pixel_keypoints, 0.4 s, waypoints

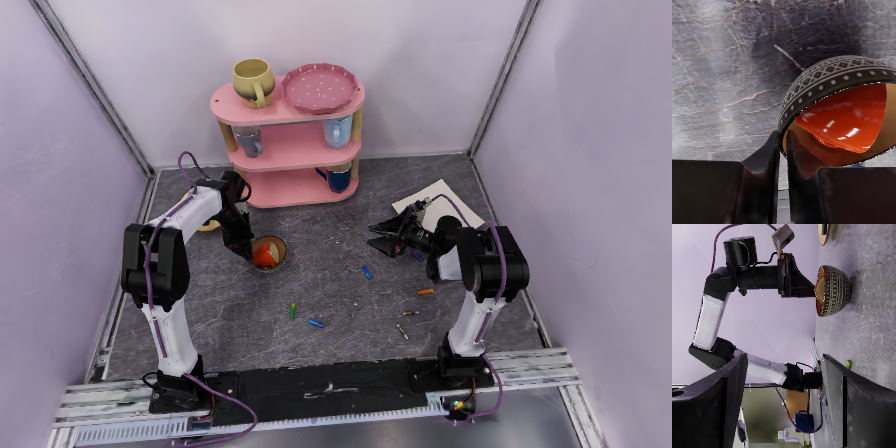R 99 26 935, -90 -35 26, 1 59 81, 61. L -245 84 995, 13 54 83, 96 -26 2, 4. Camera 925, -1 -57 -82

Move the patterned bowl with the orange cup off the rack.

R581540500539500497536528503 L399512506422541508407548507
